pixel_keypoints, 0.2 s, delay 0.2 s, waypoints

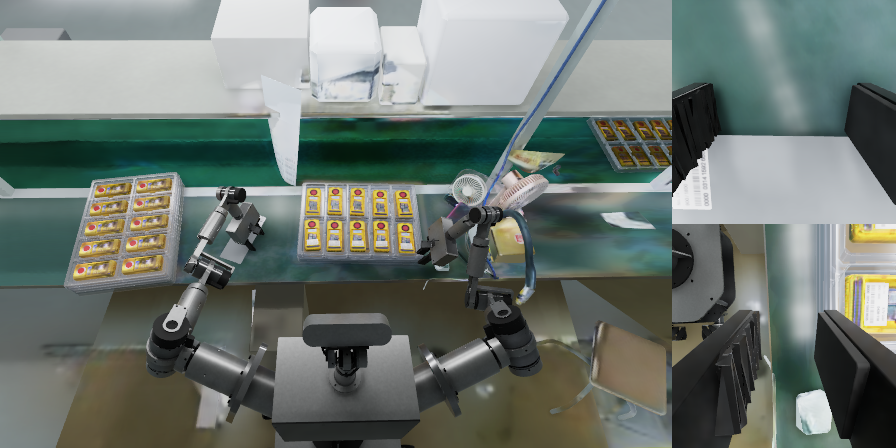R 313 119 1302, -36 49 79, 2 -85 53, 30. L -331 66 1488, 23 59 78, -34 80 -50, 71. Camera 1315, 1 -53 -85

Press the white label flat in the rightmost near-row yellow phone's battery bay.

R605526500586560498585538502 L407499501415538498425509503
